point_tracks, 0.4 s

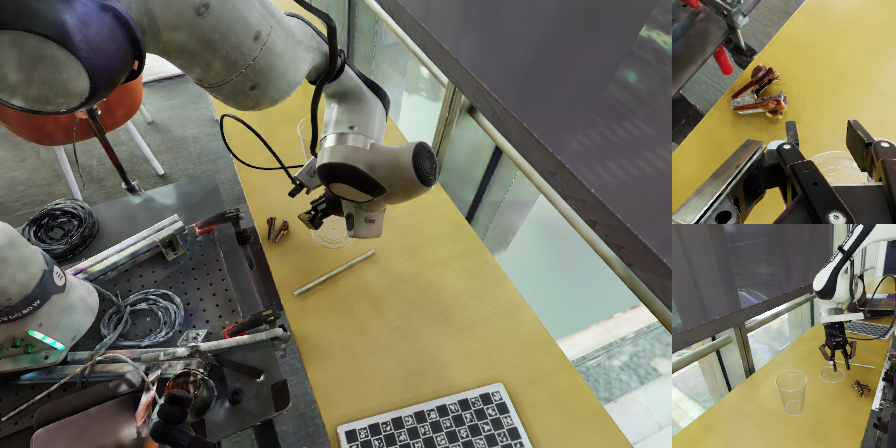R -57 -29 880, -57 17 80, 53 -67 52, 43. Camera 756, 0 -60 -80
0: (342.0, 198.2, 0.784)
1: (301.0, 220.4, 0.864)
2: (317.3, 201.4, 0.897)

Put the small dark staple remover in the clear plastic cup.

0: (309.0, 209.3, 0.742)
1: (276.1, 217.7, 0.841)
2: (301.3, 203.8, 0.863)
